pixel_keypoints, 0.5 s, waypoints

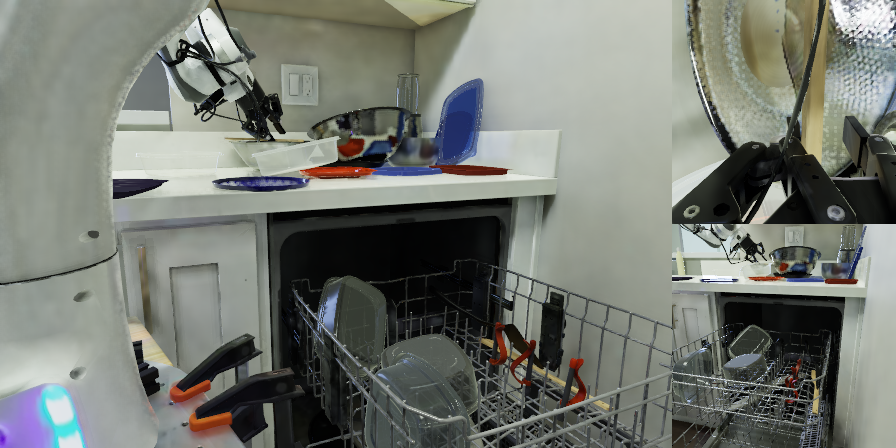R -161 -238 1143, 42 62 66, 48 -77 42, 38. Camera 93, 0 -98 -20

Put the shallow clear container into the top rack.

R402262453421334454435310458
